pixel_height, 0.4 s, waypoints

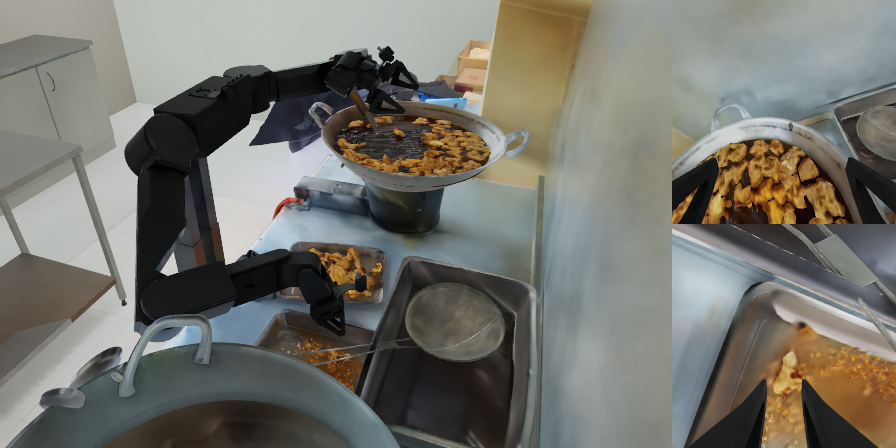R 10 836 802, 42 89 -16, 0 -18 -98, 27. L 181 443 1214, 88 35 -32, -43 31 -85, 99. Camera 924, 0 56 83, 100 0 0

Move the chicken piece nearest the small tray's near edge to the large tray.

R351299096507492503501
